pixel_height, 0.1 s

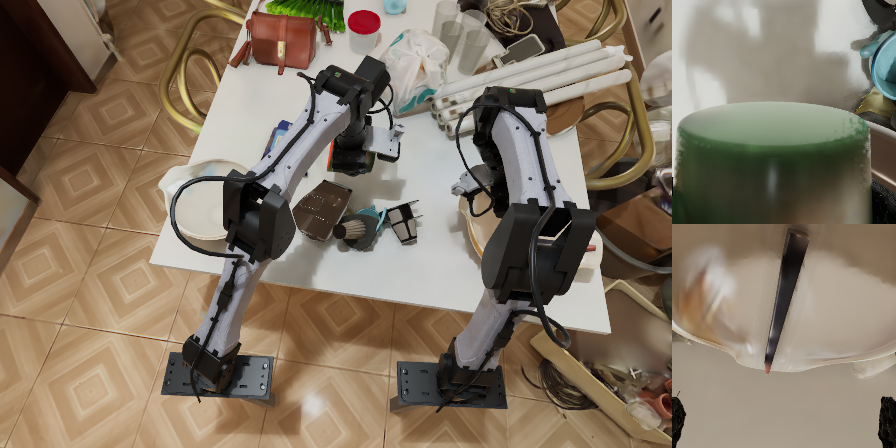R 370 665 398, 57 80 -17, 18 8 98, 93. L 49 703 528, 12 97 20, -12 22 -97, 76. Camera 858, 1 89 46, 100 -1 0

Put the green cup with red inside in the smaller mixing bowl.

R506196202504489511501 L336155175495490502493
